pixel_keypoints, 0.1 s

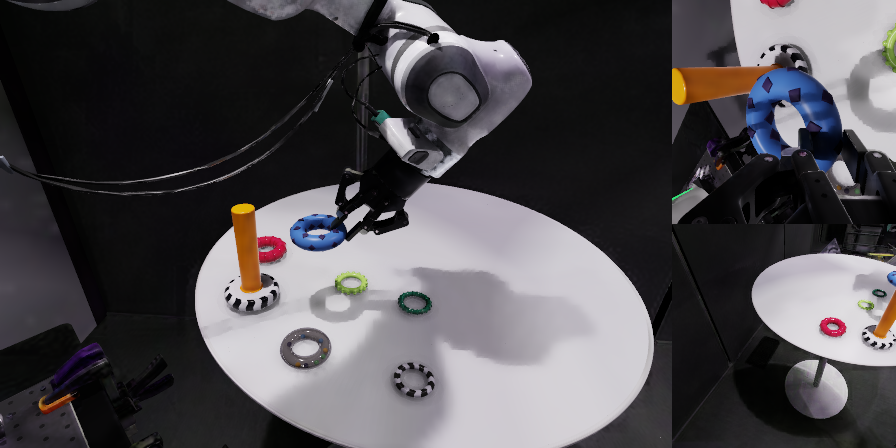R 13 7 653, -63 62 47, 77 59 24, 29. Camera 491, -1 -88 -48

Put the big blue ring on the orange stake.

R529377474472450466488469462
